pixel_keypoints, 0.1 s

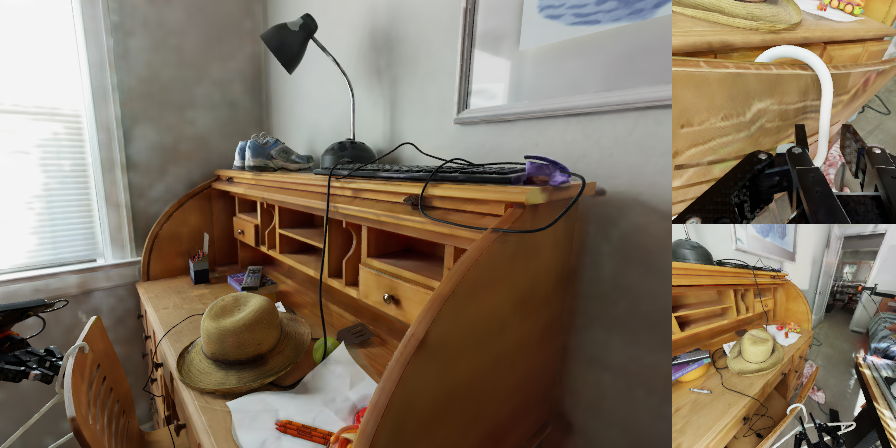R -589 316 698, 94 30 -13, -11 -8 -99, 27. Camera 451, 0 -98 -18

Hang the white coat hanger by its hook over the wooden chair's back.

R160684487216710482197720490
